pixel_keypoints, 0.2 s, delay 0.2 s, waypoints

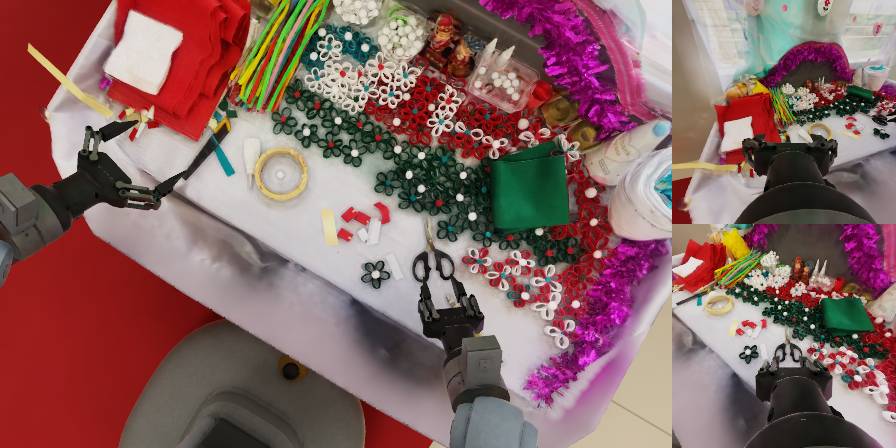R 173 96 834, -6 -56 83, 99 -10 0, 44. L -261 -118 742, 58 -54 61, 69 72 -2, 103. Camera 868, 0 -7 -100

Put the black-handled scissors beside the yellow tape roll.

R616653511581579509616573509
